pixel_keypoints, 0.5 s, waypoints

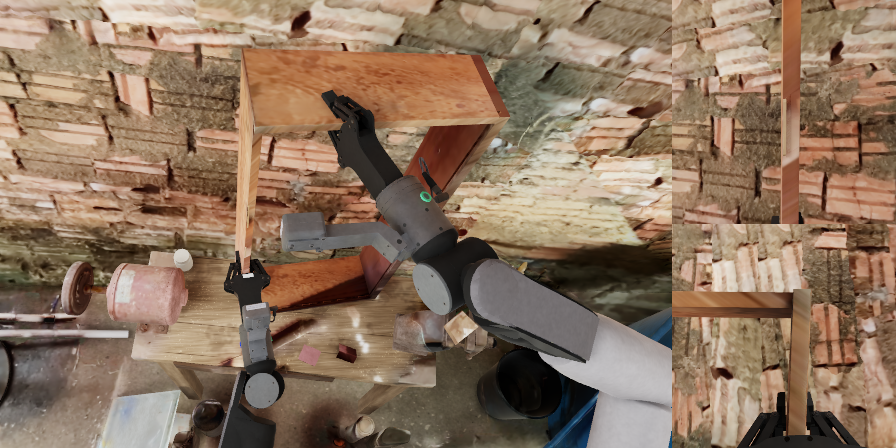R -7 -146 594, -51 -79 34, 19 -49 -85, 15. L -185 64 956, -22 -90 38, 96 -13 25, 13. Camera 1179, 13 -48 -87

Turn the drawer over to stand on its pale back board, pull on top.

R539437501488334491490318512 L422636513419549512410551516
